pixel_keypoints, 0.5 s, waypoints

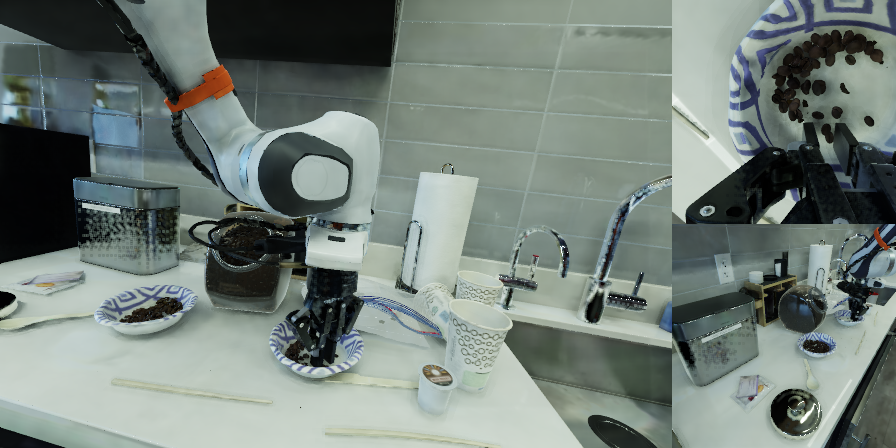R -20 203 409, -12 98 18, 73 -4 68, 20. Camera 301, 11 -98 -18

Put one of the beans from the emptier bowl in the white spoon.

R498599508478715507498699507
